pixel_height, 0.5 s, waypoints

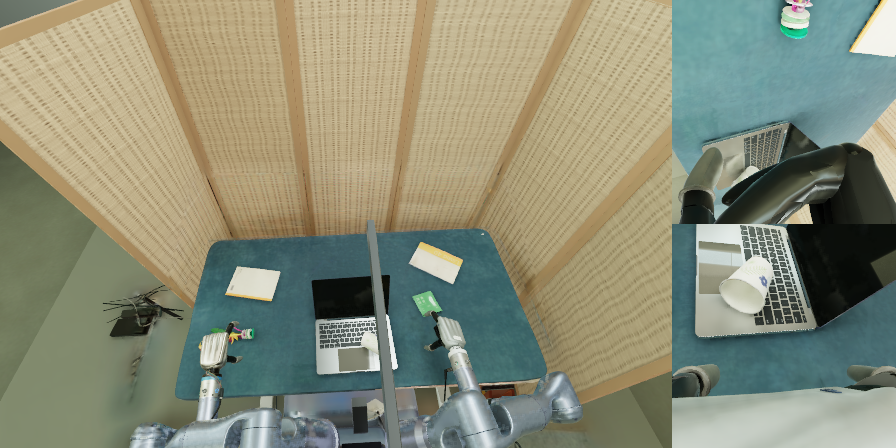R 301 1128 420, -66 70 28, 14 -25 96, 97, tips -15 70 134, -26 158 142, -33 74 91, -46 78 77, -59 77 63. L -359 1077 369, 52 73 44, -20 -40 90, 96, tips 8 79 128, 13 166 132, 34 86 85, 42 90 62, 55 91 47. Camera 1272, -2 78 63, 100 2 0

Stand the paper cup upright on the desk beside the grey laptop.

R401340093446533531497
